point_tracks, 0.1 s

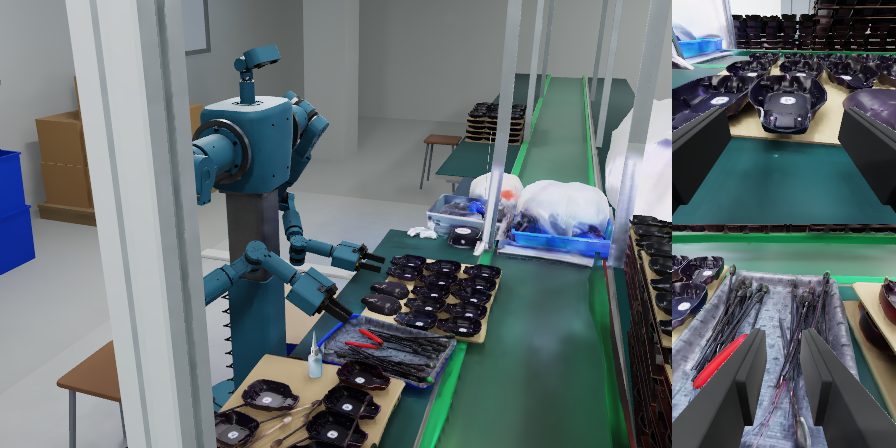R 25 244 1657, 81 57 -9, -33 32 -89, 22. L 149 139 2151, 95 25 -17, -25 33 -91, 72. Camera 913, 0 -94 -34
0: (308.9, 289.3, 1.668)
1: (347.8, 312.1, 1.675)
2: (342.8, 319.2, 1.638)
10: (346.0, 255.3, 2.171)
11: (376.8, 269.5, 2.109)
12: (381.7, 259.2, 2.192)

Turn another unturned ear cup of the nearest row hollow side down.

0: (308.9, 289.2, 1.668)
1: (347.8, 312.1, 1.676)
2: (342.8, 319.2, 1.639)
10: (346.4, 256.0, 2.171)
11: (377.0, 270.4, 2.108)
12: (382.1, 260.0, 2.192)
